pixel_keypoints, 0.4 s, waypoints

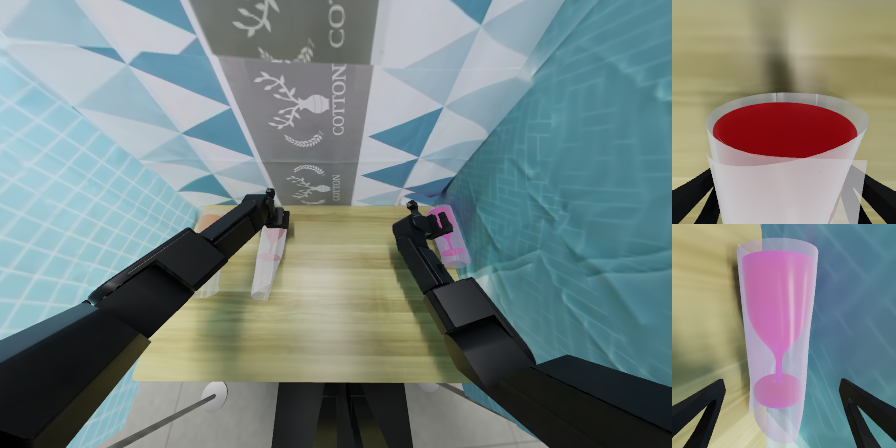R 344 28 645, 81 10 58, 56 -43 -71, 95. L -230 9 710, -1 40 92, 100 -1 1, 85. Base. Camera 667, 0 -50 -87

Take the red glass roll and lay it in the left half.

R582507501588521495616503505 L429483503455504501424505502 B500500500
